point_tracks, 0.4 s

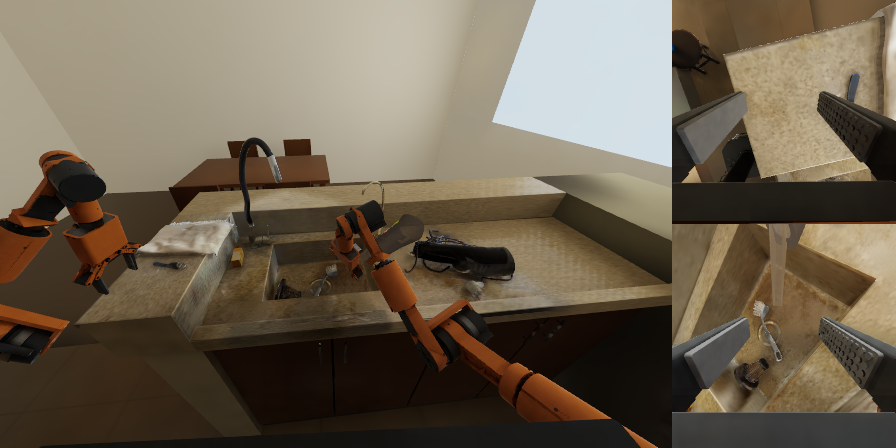R 37 151 776, 6 44 89, 65 66 -37, 72. L -570 147 575, -26 77 58, 13 -56 82, 73. Base. Camera 792, -1 -83 -56
0: (345.7, 255.8, 0.669)
1: (338.0, 257.1, 0.793)
2: (355.2, 276.1, 0.759)
10: (103.7, 247.5, 0.506)
11: (135.0, 267.2, 0.613)
12: (101.9, 294.4, 0.537)
base: (0.000, 0.000, 0.000)

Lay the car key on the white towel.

0: (345.7, 255.8, 0.669)
1: (337.9, 257.1, 0.793)
2: (355.1, 276.1, 0.759)
10: (103.5, 247.5, 0.506)
11: (135.0, 267.2, 0.613)
12: (101.8, 294.5, 0.537)
base: (0.018, -0.006, -0.005)
